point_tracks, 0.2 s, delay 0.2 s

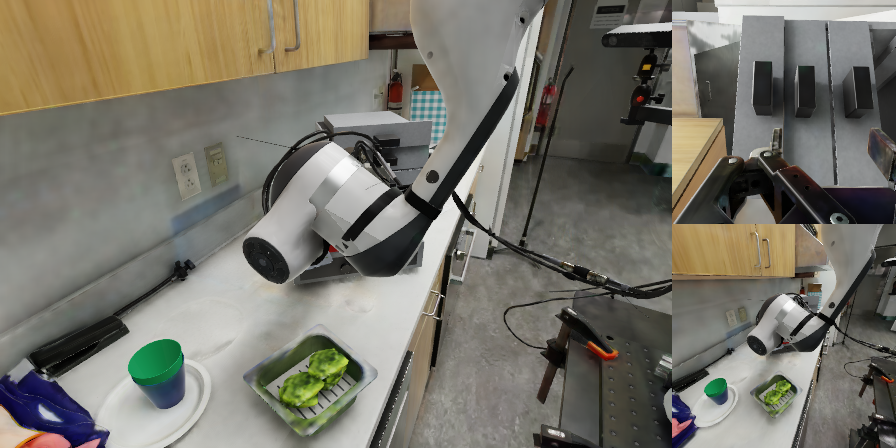R 54 -97 690, 40 -42 81, 3 90 44, 68. Camera 545, -3 -88 -47
0: (339.4, 196.7, 0.593)
1: (363.5, 153.3, 0.671)
2: (363.4, 196.0, 0.710)

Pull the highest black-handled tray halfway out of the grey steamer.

0: (337.8, 194.8, 0.592)
1: (362.2, 150.4, 0.668)
2: (361.8, 193.0, 0.709)
